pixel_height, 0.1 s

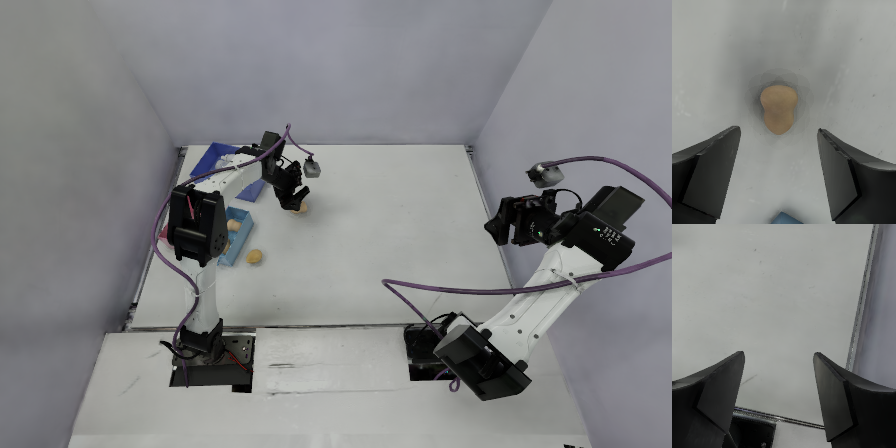R 383 556 346, -18 57 80, 97 -1 22, 61. L -119 778 567, 54 82 18, 32 0 -95, 67. Camera 855, 1 86 52, 100 -2 0

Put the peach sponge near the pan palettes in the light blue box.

R502222300500500500501 L296199074500500500501
